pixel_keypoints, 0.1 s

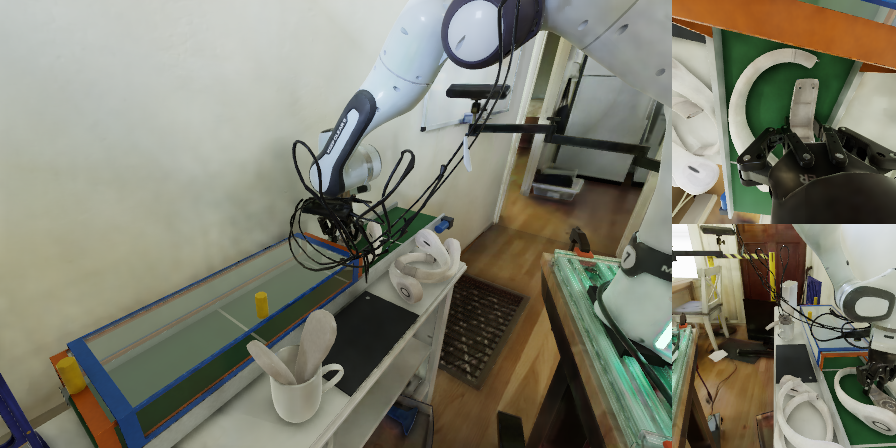R 18 65 979, 8 87 49, -89 -16 43, 44. Camera 514, 0 -91 -42

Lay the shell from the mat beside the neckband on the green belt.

R503478497520535496496527504
